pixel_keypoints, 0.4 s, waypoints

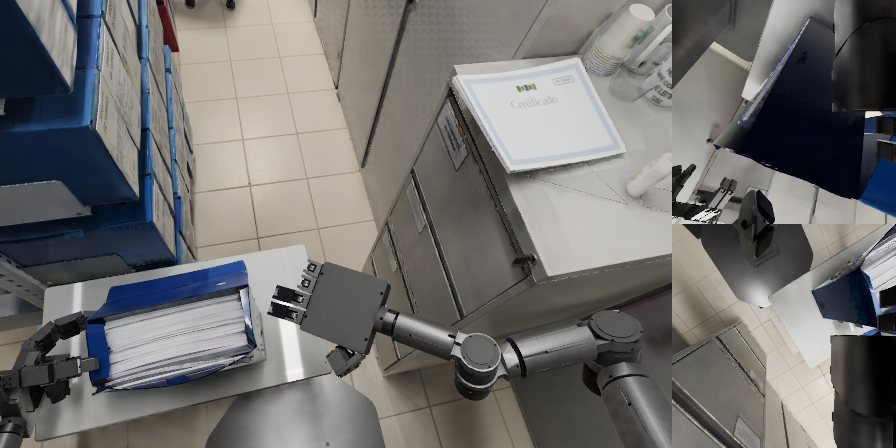R -6 210 814, 16 43 89, 40 80 -45, 138, tips -102 -8 162, -193 -155 132, -172 -180 132, -51 -80 43, -35 -101 41. L -516 282 879, 95 -10 31, -30 7 95, 140, tips -106 19 158, -183 167 129, -161 190 129, -47 84 40, -29 104 40. Camera 1191, 11 -45 -89

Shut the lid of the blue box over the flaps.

R485640500483610498513716502i500500500m500500499r500500500l500500499 L201710504274682501258706508t501500500i500500500r500500501l500500500
